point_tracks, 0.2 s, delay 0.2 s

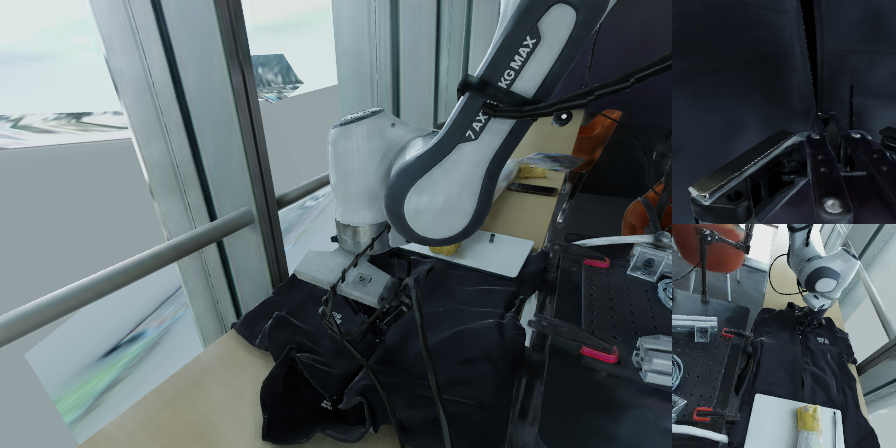R 69 176 547, 12 89 43, -79 -18 59, 10. Camera 443, -8 -90 -42
0: (372.1, 269.3, 0.496)
1: (385.3, 332.4, 0.539)
2: (369.7, 325.8, 0.556)

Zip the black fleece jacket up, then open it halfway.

0: (387.0, 254.0, 0.524)
1: (393.6, 314.8, 0.569)
2: (383.5, 310.8, 0.581)
